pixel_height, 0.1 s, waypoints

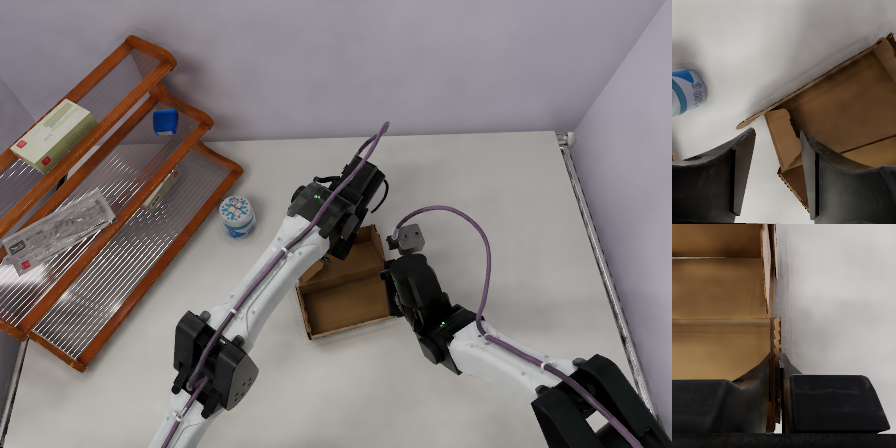R 121 883 331, -20 65 73, 97 0 26, 8. L -21 831 401, -7 89 46, 90 26 -36, 49. Camera 918, 1 89 46, 100 -1 0

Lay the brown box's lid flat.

R394285034500500500496 L320250082491504499499
